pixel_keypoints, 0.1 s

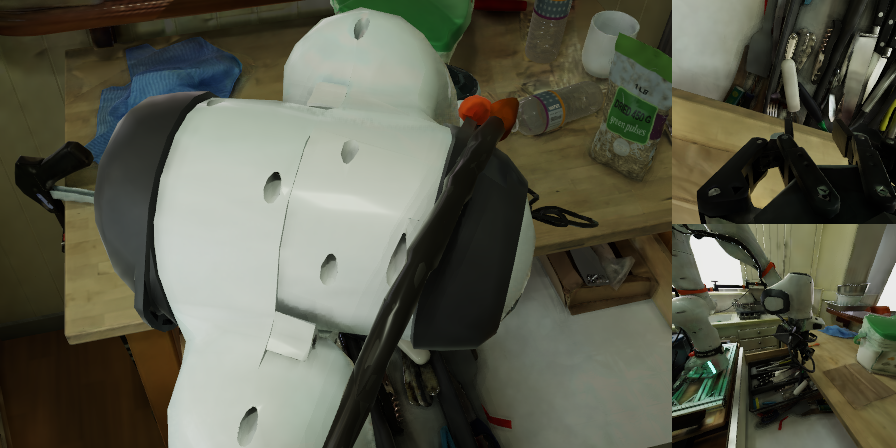R 96 61 1042, -3 59 81, -86 40 -32, 45. Camera 860, 0 -67 -74

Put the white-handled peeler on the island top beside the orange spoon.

R598566526600613528567647527
